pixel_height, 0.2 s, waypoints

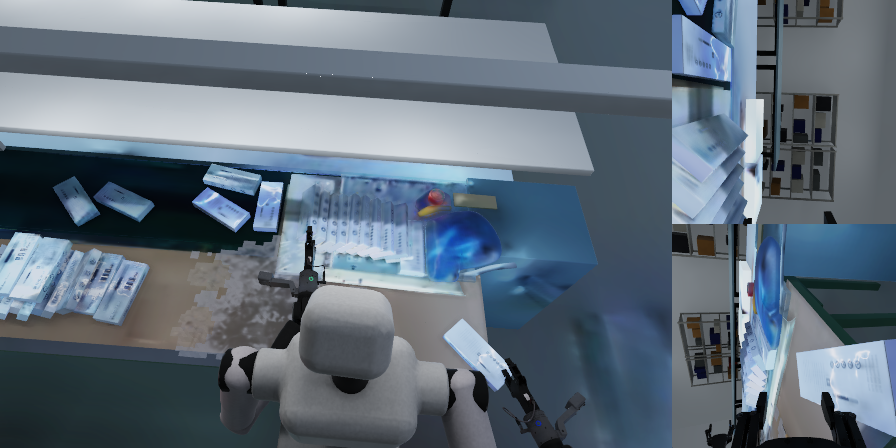R 523 1227 288, -19 32 93, 11 94 -31, 51. L -62 1143 681, 2 8 100, -5 -100 8, 69. Camera 1341, 1 84 54, 100 -2 0

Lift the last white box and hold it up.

R515380099508505503501 L320240207503507502501
